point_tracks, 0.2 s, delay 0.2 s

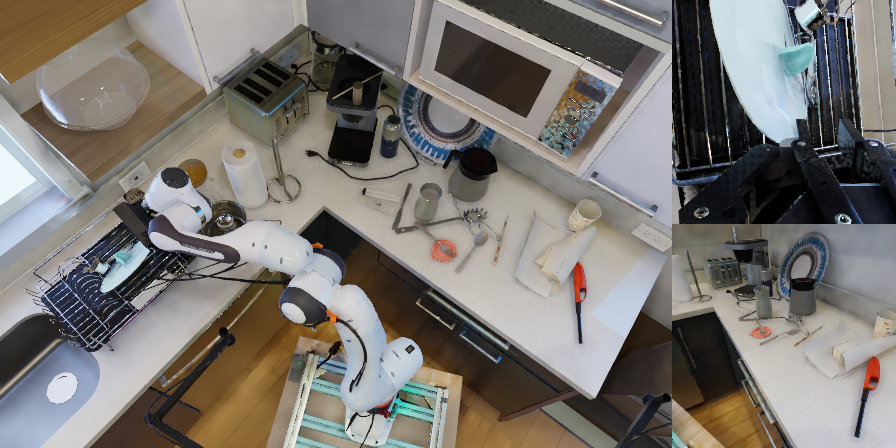R -605 20 1416, -56 41 72, -63 -77 -5, 28. Camera 1502, 0 -49 -87
0: (152.7, 214.1, 1.329)
1: (147.7, 236.3, 1.417)
2: (137.6, 224.5, 1.415)

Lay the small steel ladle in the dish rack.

0: (182.6, 199.9, 1.353)
1: (187.4, 220.8, 1.456)
2: (173.1, 217.4, 1.445)
